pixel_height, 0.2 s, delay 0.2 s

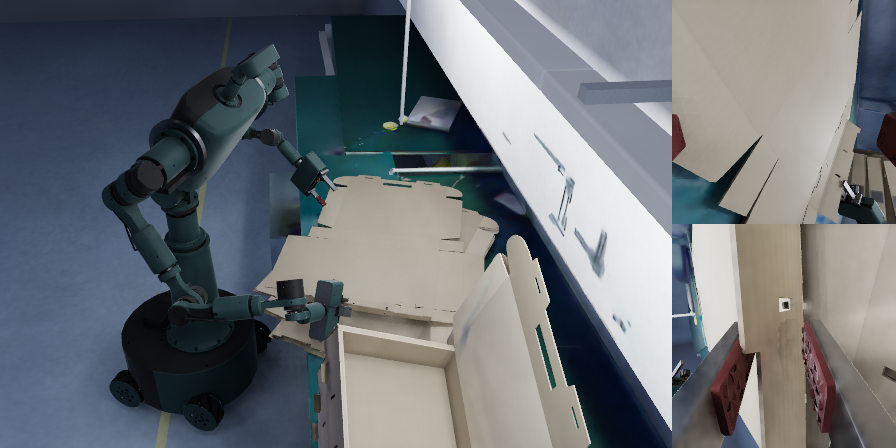R 20 1197 1347, 42 53 74, -16 84 -51, 21. L -28 1181 1906, 66 53 -54, 41 -85 -34, 86. Camera 1277, 0 56 83, 100 0 0

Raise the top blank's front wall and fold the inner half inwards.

R343308074500500500479 L328195096
